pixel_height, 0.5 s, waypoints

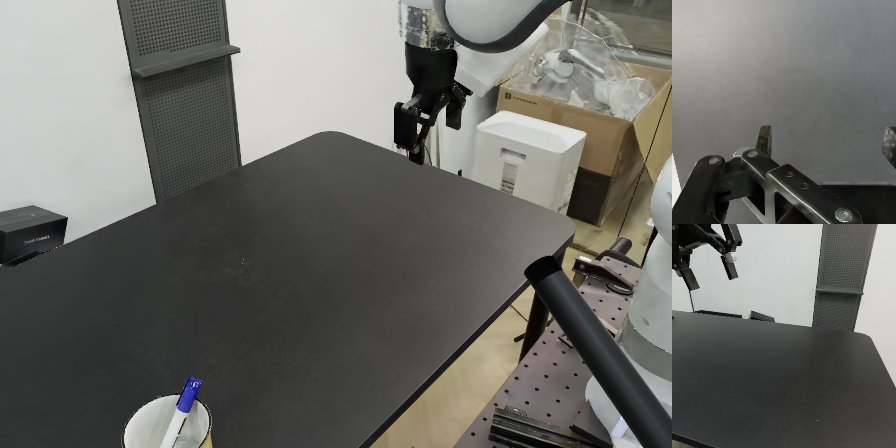R 136 340 726, 13 96 24, -64 27 -72, 83. Camera 624, 0 54 84, 100 0 0

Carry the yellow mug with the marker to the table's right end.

R388187260493410490490
